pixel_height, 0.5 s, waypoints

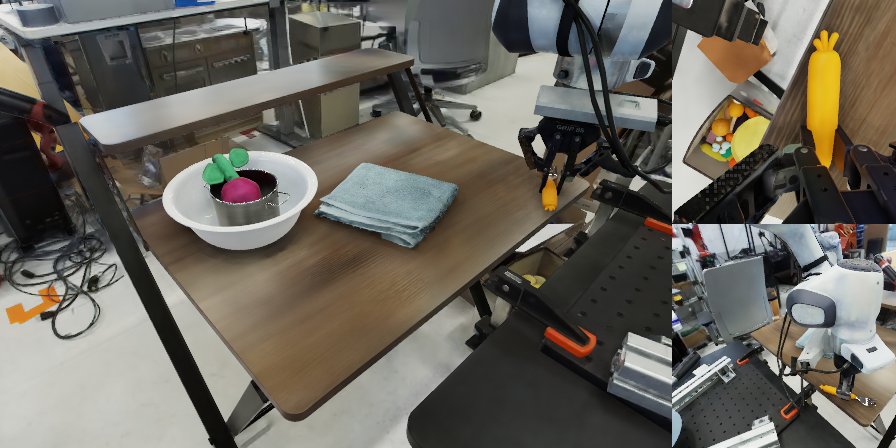R 343 361 589, -1 100 0, -92 0 39, 18. Camera 374, -1 59 81, 100 1 0

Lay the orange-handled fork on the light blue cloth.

R536156069500500499482
